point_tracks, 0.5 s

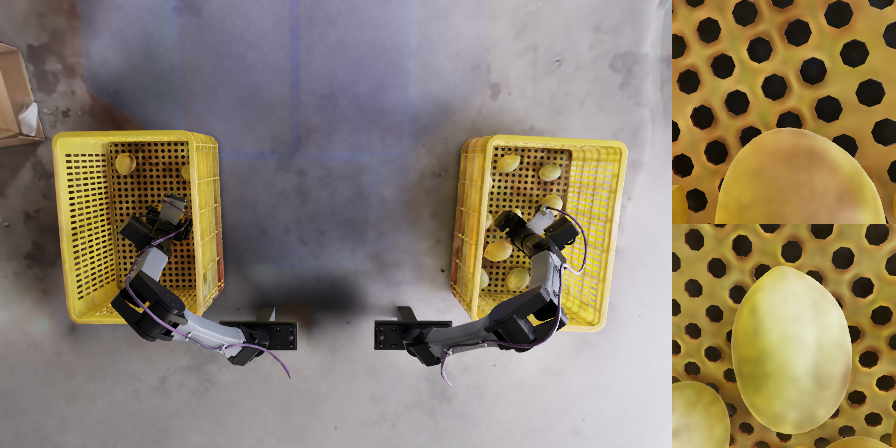R 507 10 1425, -4 -31 95, 76 60 23, 81. L -475 -35 1460, 0 -55 84, 93 31 21, 74. Camera 1500, 0 14 -99
0: (529.9, 241.9, 1.312)
1: (500.7, 216.7, 1.414)
2: (524.7, 237.8, 1.437)
10: (162.4, 235.1, 1.360)
11: (189.9, 217.0, 1.470)
12: (158.2, 206.8, 1.450)

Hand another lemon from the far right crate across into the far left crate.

0: (525.0, 235.1, 1.359)
1: (498.5, 209.9, 1.460)
2: (522.0, 230.7, 1.483)
10: (162.4, 235.1, 1.360)
11: (190.1, 217.1, 1.470)
12: (158.0, 206.8, 1.450)
